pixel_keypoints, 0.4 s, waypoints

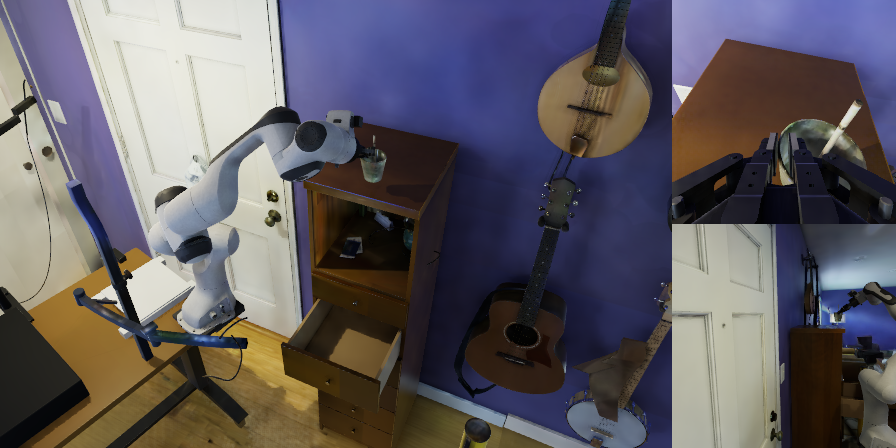R 71 -195 1404, 39 -1 92, 92 9 -39, 10. Camera 856, -1 -77 -64

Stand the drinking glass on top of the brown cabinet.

R513382529525389525531390528
